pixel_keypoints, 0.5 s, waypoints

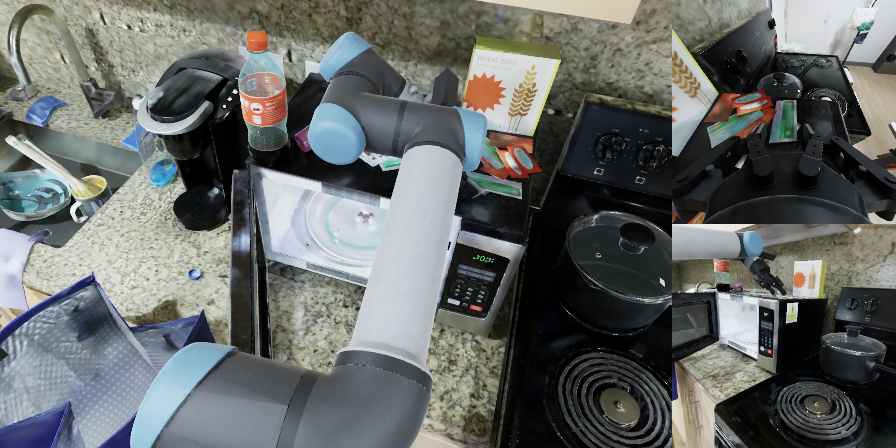R 224 -79 821, 75 55 36, -22 72 -66, 57. Camera 859, 0 -68 -74

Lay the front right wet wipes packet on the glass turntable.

R586357498637417480636435518
